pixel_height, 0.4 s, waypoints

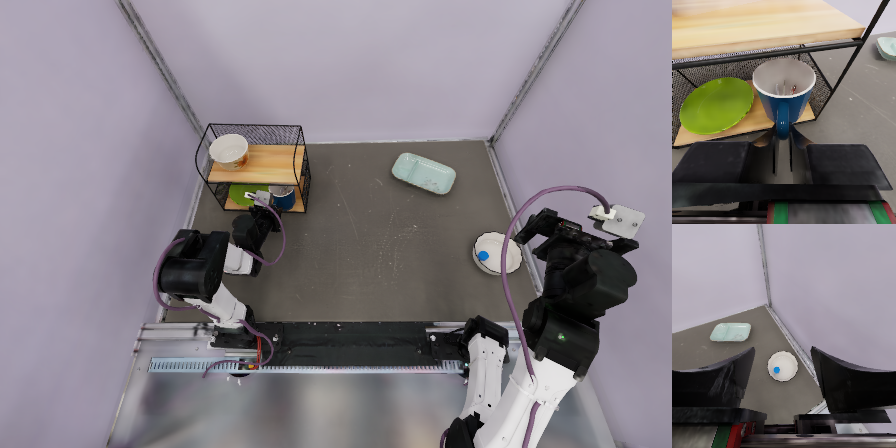R 429 513 273, 47 10 88, 88 0 -47, 91. L -219 780 501, 26 17 95, 97 -1 -26, 13. Camera 854, -3 87 49, 100 3 0

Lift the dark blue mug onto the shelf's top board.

R559227341500500500501 L277206082504500500487
